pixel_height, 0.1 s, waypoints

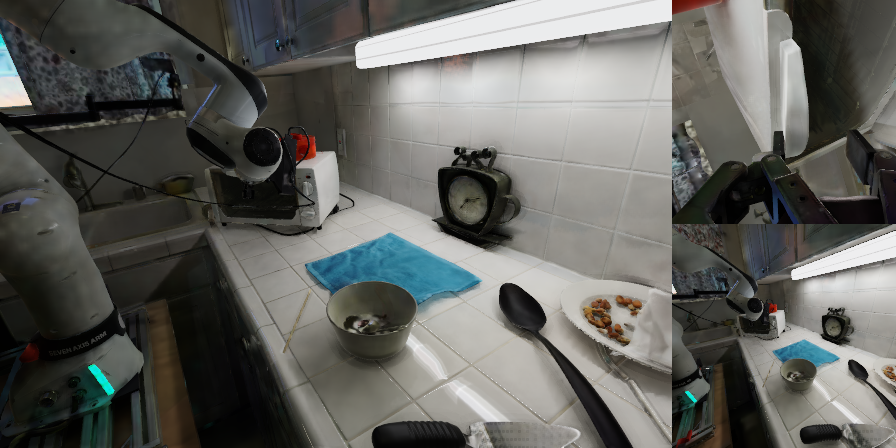R -265 207 891, -37 35 86, -10 91 -41, 49. Camera 395, -3 38 92, 100 8 0

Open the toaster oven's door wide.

R245174194498499501501
